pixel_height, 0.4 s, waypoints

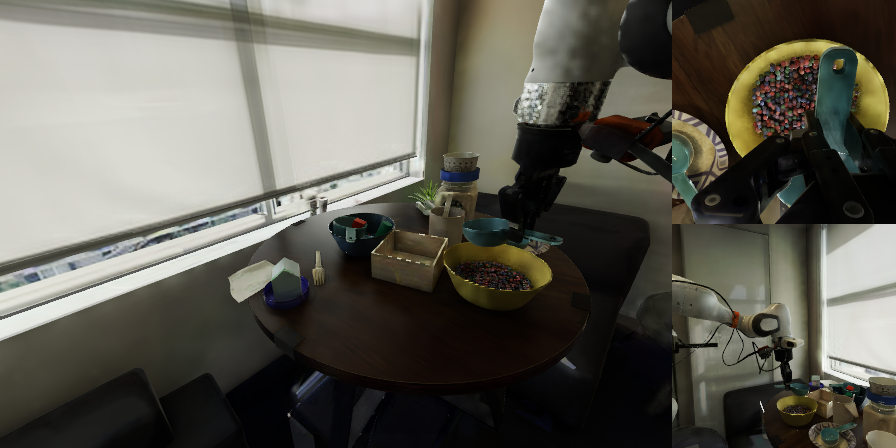R 283 205 405, -3 100 7, -88 1 -48, 22. Camera 350, -3 38 92, 100 8 0

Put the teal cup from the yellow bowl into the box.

R427225129486529496479
